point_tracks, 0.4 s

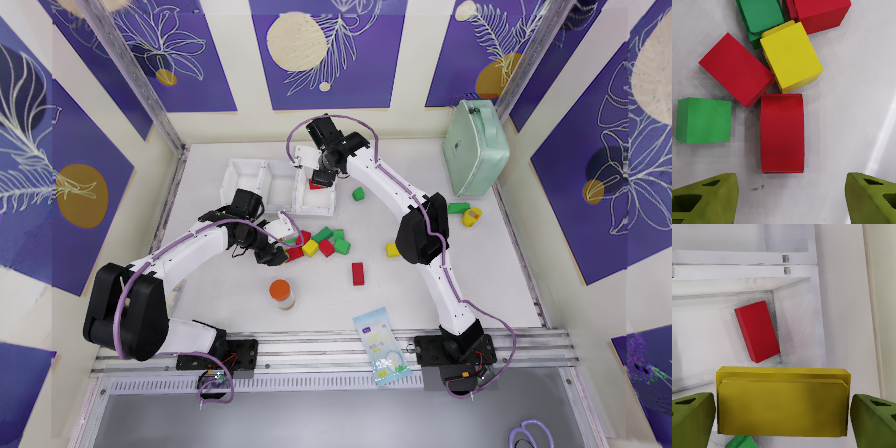R -43 -169 905, -26 -4 96, 17 -99 1, 62. L -154 69 857, 46 28 84, 40 78 -48, 49. Camera 853, -1 -51 -86
0: (331.4, 161.0, 0.789)
1: (319.2, 181.1, 0.905)
2: (323.9, 154.0, 0.905)
10: (252.4, 238.2, 0.756)
11: (285.7, 258.5, 0.840)
12: (278.1, 238.7, 0.874)

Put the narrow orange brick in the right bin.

0: (328.5, 164.5, 0.803)
1: (318.6, 180.3, 0.921)
2: (321.7, 156.6, 0.917)
10: (252.3, 238.0, 0.756)
11: (285.7, 258.4, 0.840)
12: (278.0, 238.6, 0.873)
